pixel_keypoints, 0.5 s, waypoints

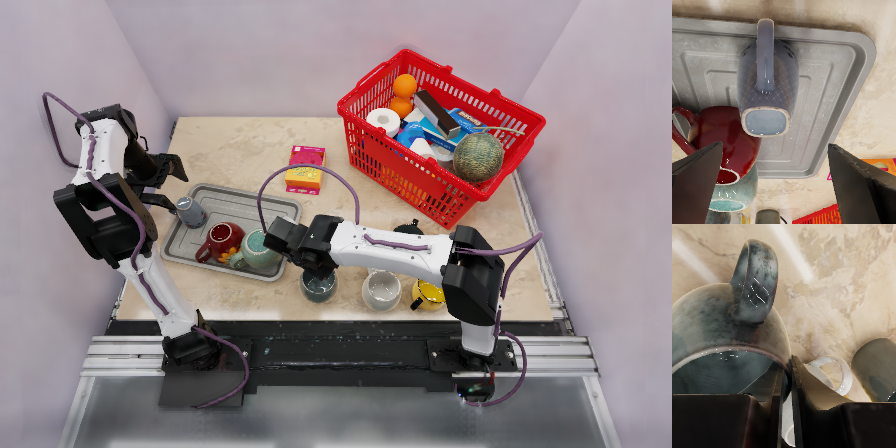R -21 98 801, -5 13 99, 57 -81 13, 7. L -415 -81 873, 2 46 89, 12 -88 45, 83. Camera 855, 0 -48 -88

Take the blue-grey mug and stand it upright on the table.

R497565500496570501501559499 L320412505348434502336479503
